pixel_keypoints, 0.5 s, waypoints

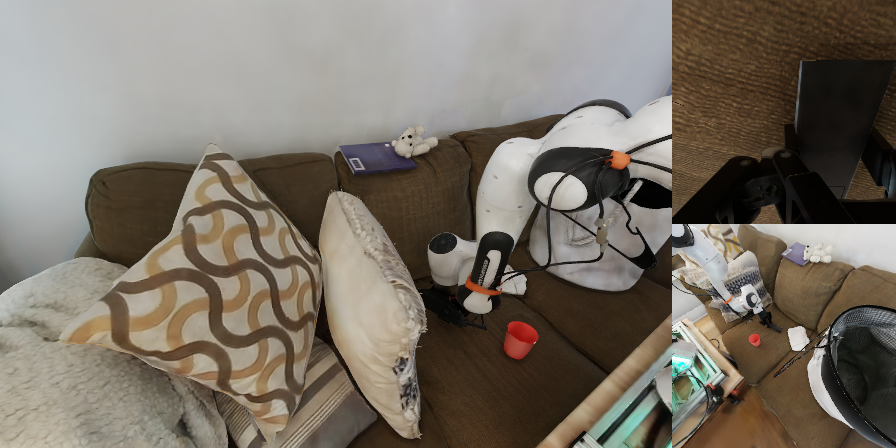R 373 277 1107, 31 66 68, -68 -35 65, 43. Camera 855, 6 -82 -56

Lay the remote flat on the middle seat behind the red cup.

R613599506619633517613627494
